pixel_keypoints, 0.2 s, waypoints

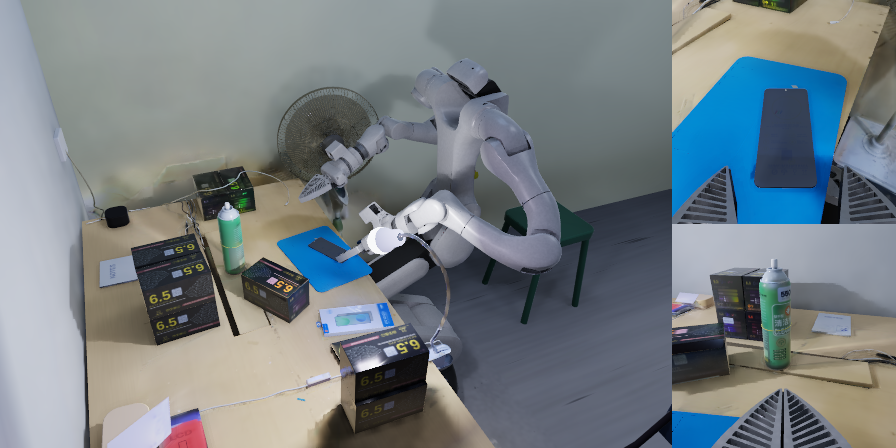R -108 -84 1729, -74 62 -25, -60 -45 65, 0. L 44 85 1680, -55 33 77, 64 -43 64, 95. Camera 1062, 0 -83 -56

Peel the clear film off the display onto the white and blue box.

R494429500469464500465460500 L534524505522530502502551509
